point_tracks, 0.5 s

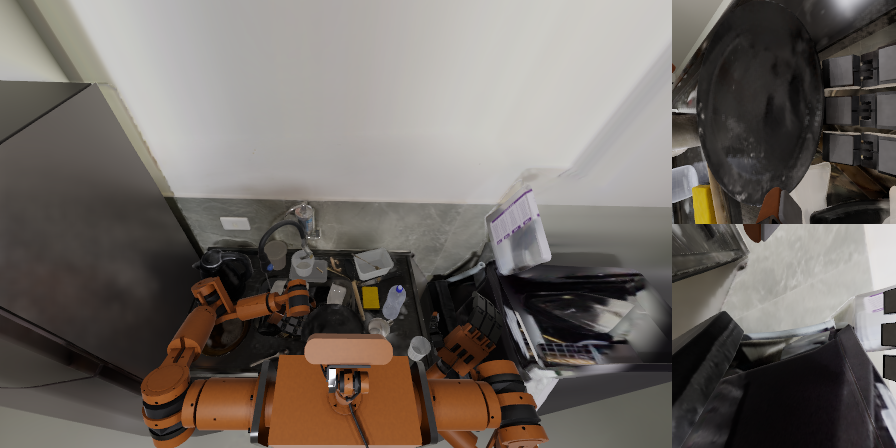R 440 354 1042, 0 -17 99, -100 1 0, 114, tips -129 -30 147, -227 -162 111, -204 -195 108, -175 -220 96. L -110 375 1166, 94 31 13, -32 95 7, 52, tips -134 58 130, -147 119 129, -121 145 127, -95 168 116. Camera 1258, 3 -68 -74
0: (464.9, 333.4, 0.924)
1: (467.6, 315.7, 1.042)
2: (432.9, 315.9, 1.042)
3: (-0.129, -0.030, 0.147)
4: (-0.227, -0.162, 0.111)
5: (-0.204, -0.195, 0.108)
6: (-0.175, -0.220, 0.096)
10: (283.7, 303.5, 1.151)
11: (308.0, 318.7, 1.169)
12: (313.2, 303.3, 1.163)
13: (-0.134, 0.058, 0.130)
14: (-0.147, 0.119, 0.129)
15: (-0.121, 0.145, 0.127)
16: (-0.095, 0.168, 0.116)

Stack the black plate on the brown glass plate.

0: (465.1, 333.4, 0.923)
1: (467.7, 315.7, 1.042)
2: (433.0, 315.9, 1.042)
4: (-0.226, -0.162, 0.111)
10: (296.6, 302.8, 1.162)
11: (319.8, 319.3, 1.175)
12: (325.6, 304.4, 1.168)
14: (-0.146, 0.118, 0.129)
16: (-0.094, 0.167, 0.116)
